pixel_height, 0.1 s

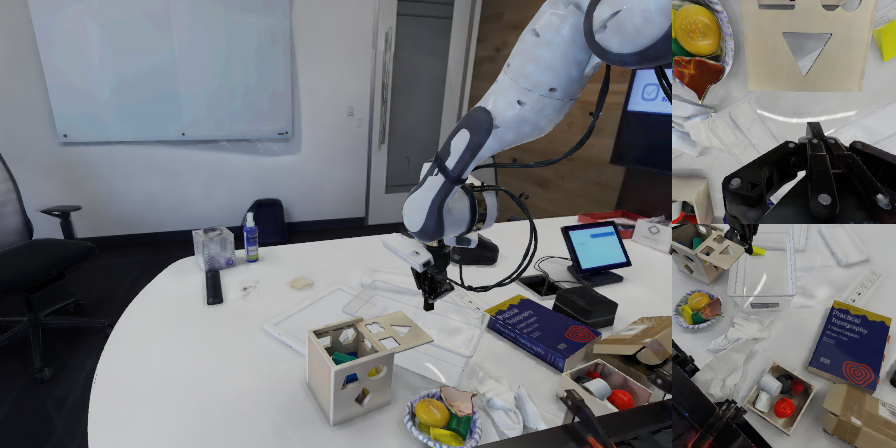R 231 491 786, 3 100 1, -43 0 90, 0. Camera 661, 1 35 94, 100 -3 0

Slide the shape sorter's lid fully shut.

R428316146499499504499
